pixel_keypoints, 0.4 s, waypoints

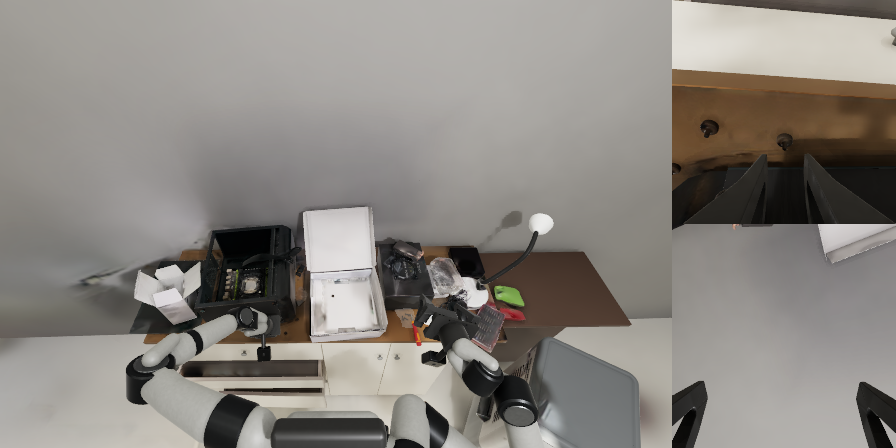R 249 192 744, 1 -45 89, -95 -28 -13, 89. L -239 386 1122, 1 46 89, -100 8 -3, 21. Camera 1127, -3 -66 -75

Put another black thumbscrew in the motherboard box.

R619678500622626499583611501 L428648520429657518442655519
